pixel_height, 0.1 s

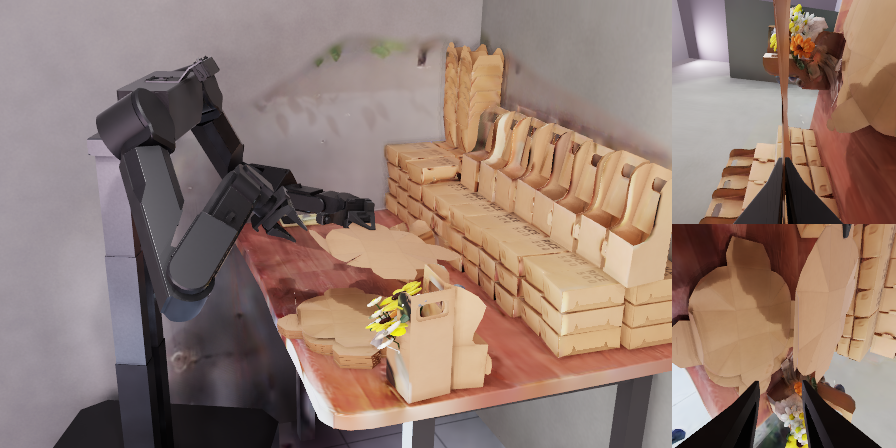R -85 608 1611, 69 71 15, 70 -71 10, 33. L 85 666 1786, 38 0 -92, -10 99 -4, 2. Camera 835, 0 34 94, 100 0 0

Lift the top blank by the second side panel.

R298232228500500500502 L367233167500501500498
